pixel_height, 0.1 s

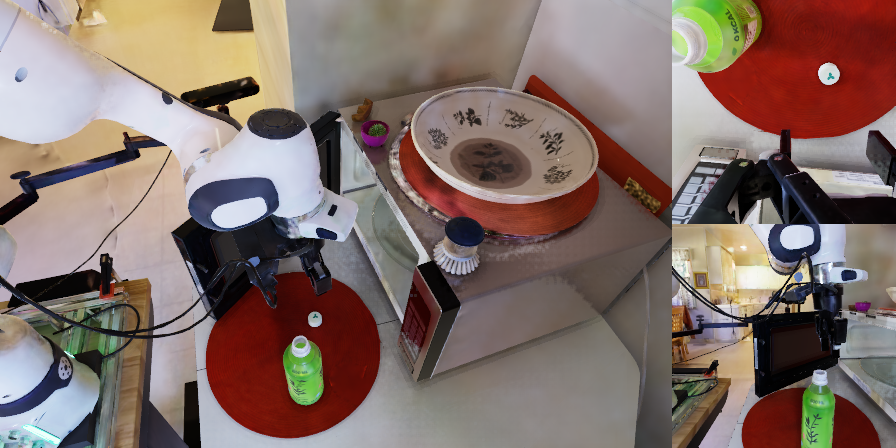R -40 638 441, 10 100 3, -42 2 91, 61. Camera 851, 0 74 67, 100 0 0

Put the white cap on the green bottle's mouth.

R320293121494517523498
